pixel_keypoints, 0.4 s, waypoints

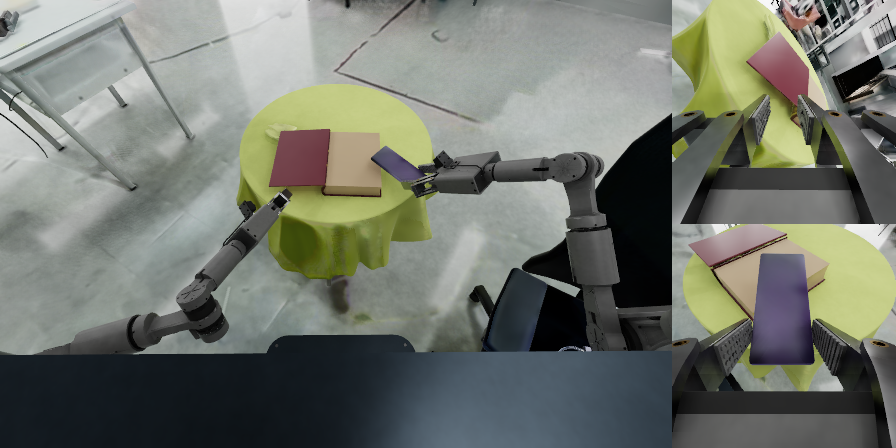R 198 -120 736, -52 -9 85, 70 -62 36, 63. L -133 -60 707, 27 -53 81, 64 -52 -56, 30. Base. Camera 656, -2 -52 -85

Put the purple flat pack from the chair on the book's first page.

R594409517554423530564411508 L422502500453454497440473503 B500500500
